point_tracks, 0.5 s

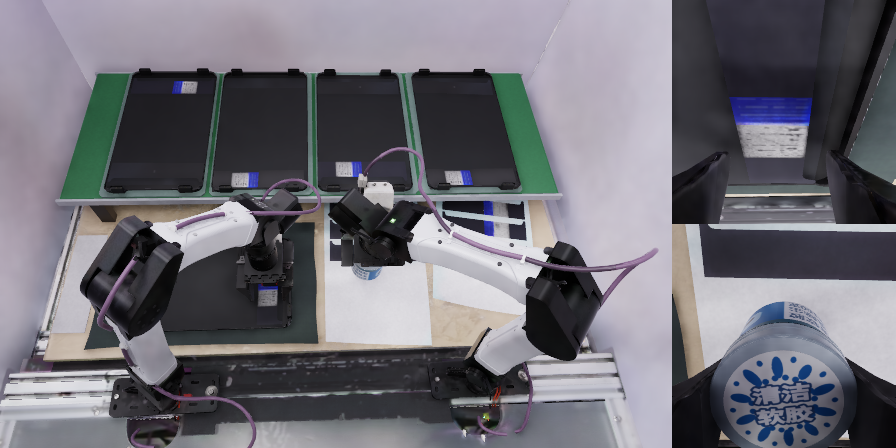R 66 65 952, -5 1 100, 100 -1 5, 67. L -143 145 989, -2 52 85, 100 -3 4, 62. Camera 963, 3 -50 -87
0: (376.6, 260.0, 0.832)
1: (347.2, 256.3, 0.950)
2: (389.9, 255.7, 0.954)
10: (261.1, 267.9, 0.886)
11: (287.4, 292.4, 0.991)
12: (248.2, 293.8, 0.987)

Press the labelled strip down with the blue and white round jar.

0: (352.1, 261.2, 0.830)
1: (329.8, 257.1, 0.949)
2: (367.7, 257.5, 0.950)
10: (209.5, 252.1, 0.817)
11: (243.1, 277.6, 0.924)
12: (201.3, 274.6, 0.924)
